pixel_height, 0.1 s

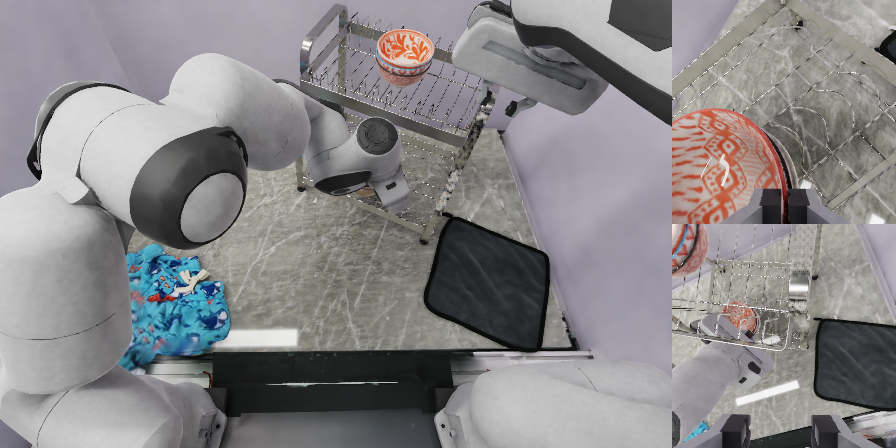R 258 376 445, -17 98 6, 93 19 -32, 33. L 120 704 550, 15 91 38, 44 28 -85, 3. Camera 856, 2 86 51, 100 -2 0

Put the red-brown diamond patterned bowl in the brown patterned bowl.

R498102480500501500499 L379180152500500500497
